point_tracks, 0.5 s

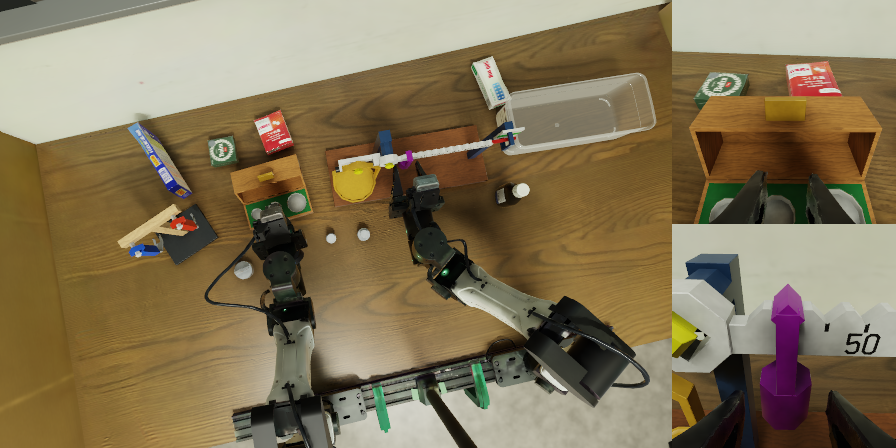R 145 -111 784, -16 -96 22, 99 -17 1, 42. L -133 -28 821, -26 -85 45, 96 -28 2, 17. Camera 935, -1 -9 -100
0: (419.6, 226.3, 0.757)
1: (392.1, 172.2, 0.784)
2: (421.9, 167.2, 0.784)
10: (285.0, 261.2, 0.767)
11: (282.2, 208.3, 0.822)
12: (265.5, 213.2, 0.821)

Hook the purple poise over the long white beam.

0: (417.9, 220.2, 0.761)
1: (390.3, 166.7, 0.788)
2: (420.0, 161.5, 0.788)
10: (285.0, 261.2, 0.767)
11: (282.1, 208.3, 0.822)
12: (265.5, 213.1, 0.821)
